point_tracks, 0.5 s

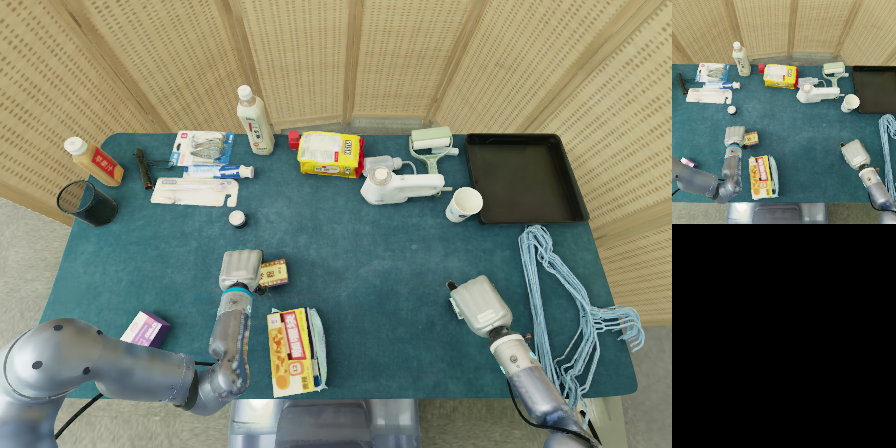R 303 189 695, -1 36 93, -30 -89 34, 77, tips -14 80 144, -17 146 150, -25 79 87, -35 84 69, -49 88 54. L -183 128 749, 16 31 94, -22 -91 34, 51, tips -13 79 138, -3 122 160, 12 71 98, 28 78 86, 43 82 74. Camera 765, 1 -36 -93
0: (493.1, 299.5, 0.583)
1: (477.2, 327.3, 0.679)
2: (458.1, 285.9, 0.712)
3: (-0.014, 0.080, 0.144)
4: (-0.017, 0.146, 0.150)
5: (-0.025, 0.079, 0.087)
6: (-0.035, 0.084, 0.069)
7: (-0.049, 0.088, 0.054)
10: (240.4, 267.1, 0.636)
11: (260.5, 262.1, 0.761)
12: (264.4, 289.7, 0.737)
13: (-0.013, 0.079, 0.138)
14: (-0.003, 0.122, 0.160)
15: (0.012, 0.071, 0.098)
16: (0.028, 0.078, 0.086)
17: (0.043, 0.082, 0.074)

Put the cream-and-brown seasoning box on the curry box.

0: (493.1, 299.6, 0.583)
1: (476.7, 326.4, 0.679)
2: (458.5, 286.8, 0.711)
10: (235.9, 265.1, 0.610)
11: (257.9, 263.6, 0.731)
12: (261.0, 285.3, 0.713)
